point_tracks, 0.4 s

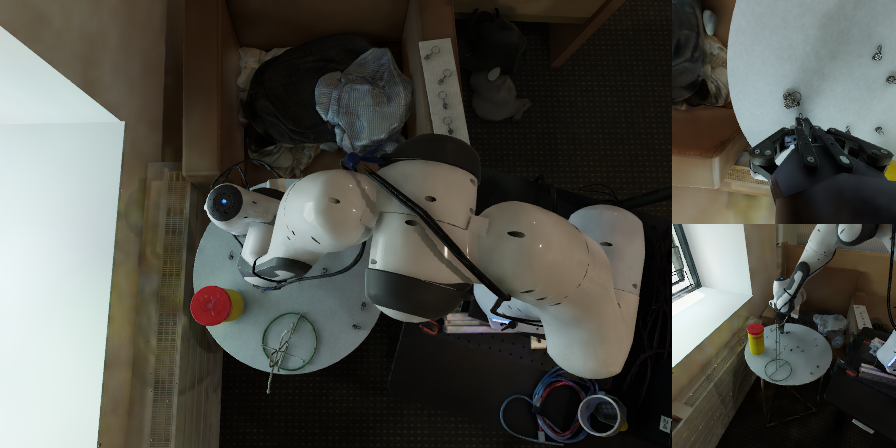R -198 13 1086, 1 15 99, 19 97 -15, 12. Camera 1011, 0 -15 -99
0: (250.3, 222.0, 0.967)
1: (259.1, 223.3, 1.088)
2: (261.1, 235.0, 1.084)

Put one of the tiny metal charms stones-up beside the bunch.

0: (249.8, 221.2, 0.972)
1: (258.5, 224.8, 1.092)
2: (259.9, 232.2, 1.089)
